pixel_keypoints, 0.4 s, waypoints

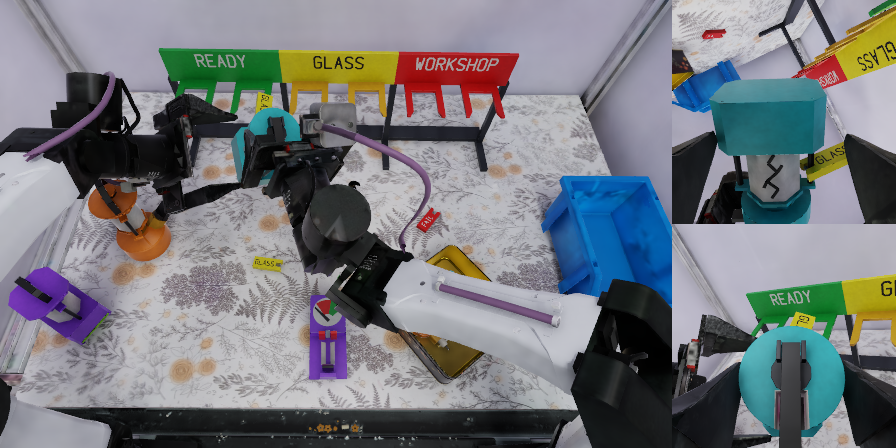R -77 -118 534, -30 -91 29, 88 -15 44, 70. L -157 -107 613, 62 -10 78, -18 -98 1, 98. Camera 708, 1 -50 -87

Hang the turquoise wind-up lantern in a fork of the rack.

R518462514474370597507364543 L297384447375325451389452456
